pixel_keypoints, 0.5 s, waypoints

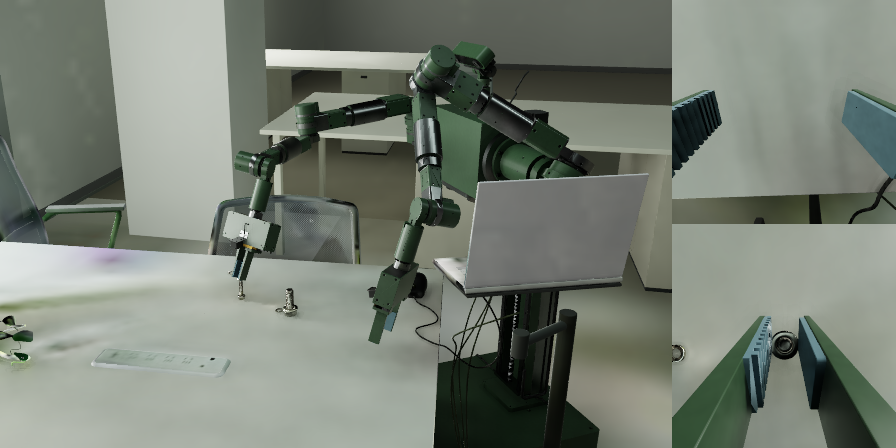R -249 129 1847, -26 96 2, -76 -22 61, 18. L 100 234 1567, -26 93 25, 36 -15 92, 86. Camera 827, 0 -94 -34

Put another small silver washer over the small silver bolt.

R418528507409596508401591506
